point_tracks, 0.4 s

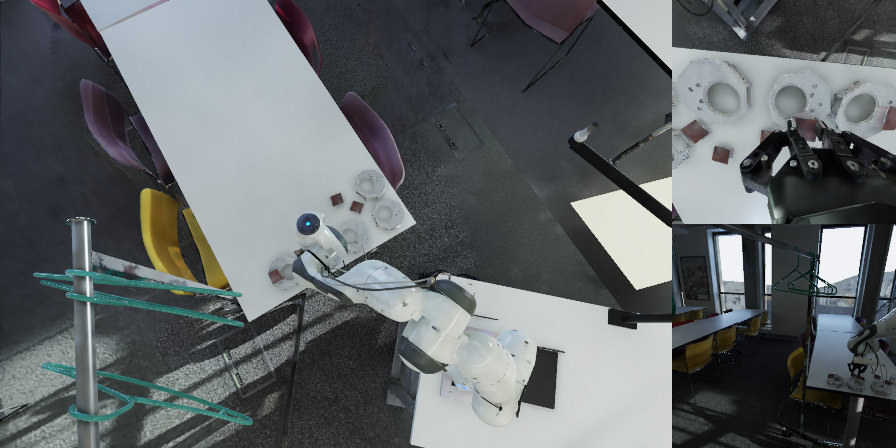R -88 93 1391, -2 27 96, -81 56 -17, 34. Camera 1442, 0 -26 -97
0: (310.9, 241.9, 1.276)
1: (318.3, 245.1, 1.396)
2: (306.3, 253.3, 1.386)

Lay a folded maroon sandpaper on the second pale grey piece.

0: (309.1, 256.1, 1.260)
1: (313.3, 260.1, 1.378)
2: (309.3, 263.8, 1.374)
